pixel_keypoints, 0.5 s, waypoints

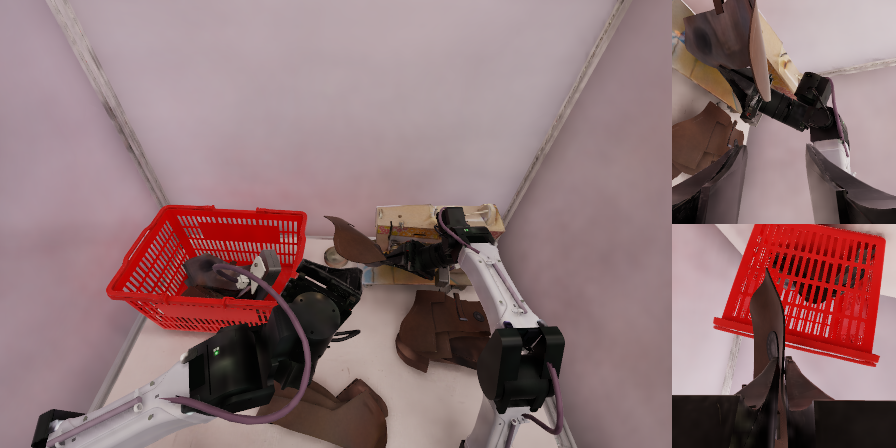R 132 97 808, -64 31 70, -16 84 -51, 2. L 13 91 529, 19 -52 83, 44 -71 -55, 40. Camera 878, 0 -71 -71

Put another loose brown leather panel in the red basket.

R577524490533532472533540478 L513646573527546554511577553
